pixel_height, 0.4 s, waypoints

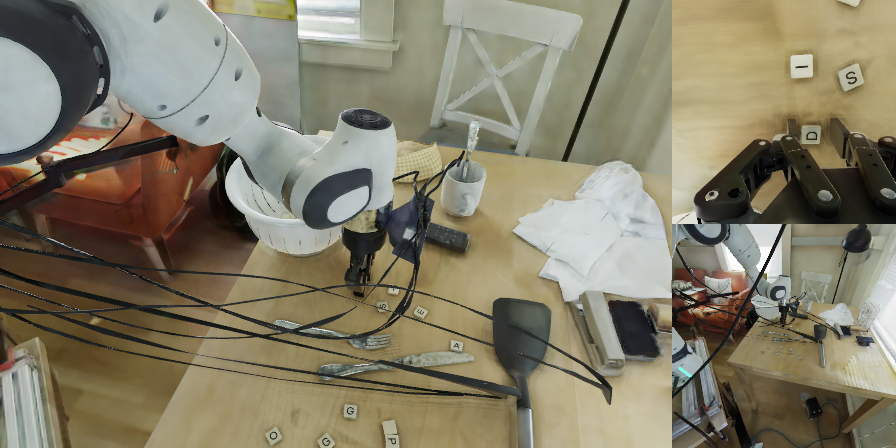R 29 664 537, -1 100 0, -31 -1 -95, 36. Camera 680, -2 69 72, 100 3 0

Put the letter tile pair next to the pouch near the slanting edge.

R362284011500502499501
